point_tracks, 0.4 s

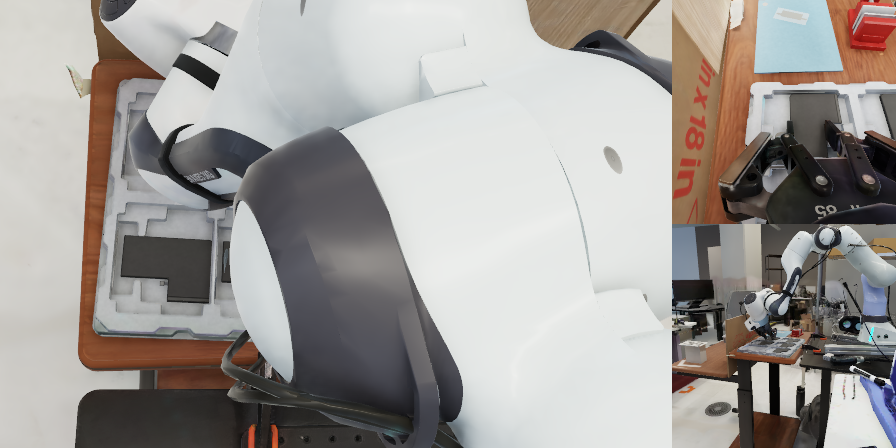R 15 -77 956, 53 33 78, 1 92 -39, 43. Camera 851, 16 -39 -91
0: (286.7, 105.6, 0.862)
1: (349.7, 128.0, 0.968)
2: (350.4, 179.4, 0.943)

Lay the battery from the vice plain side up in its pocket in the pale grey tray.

0: (288.2, 103.3, 0.859)
1: (350.5, 121.2, 0.968)
2: (351.5, 183.7, 0.937)
